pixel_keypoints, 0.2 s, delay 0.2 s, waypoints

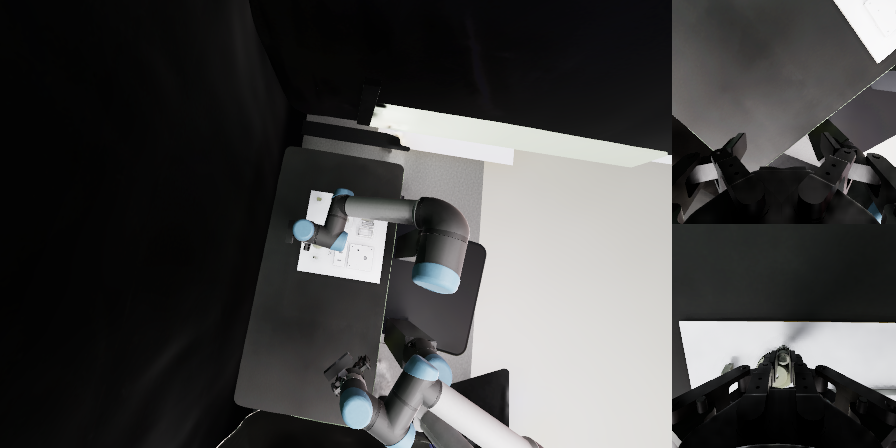R -116 60 1234, 0 14 99, 15 -98 14, 14. L 49 491 939, 0 17 99, 78 -62 10, 85. Camera 1293, 0 -15 -99

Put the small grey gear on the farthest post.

R472516505474523506475517504
